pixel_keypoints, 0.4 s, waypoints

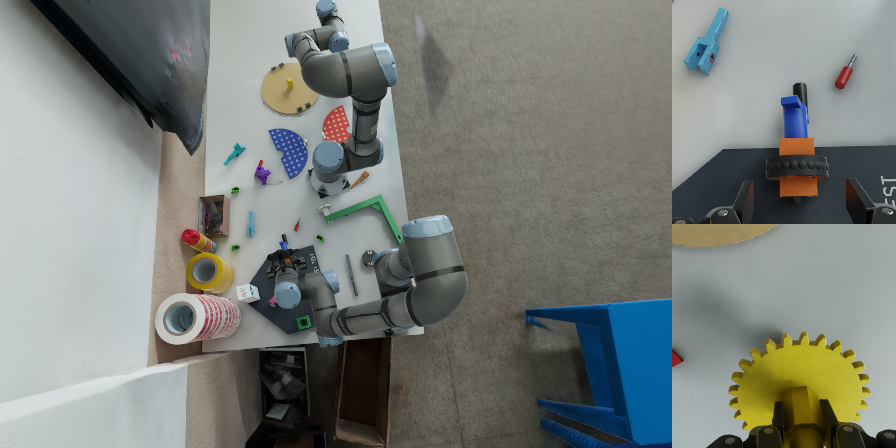R 45 -680 1558, 26 29 92, 19 -95 24, 28. L -185 140 1346, -14 -23 96, 96 -26 8, 66. Camera 1429, 0 -26 -96

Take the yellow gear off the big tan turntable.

R503237504510271506510265501 L451573500463550500439561500
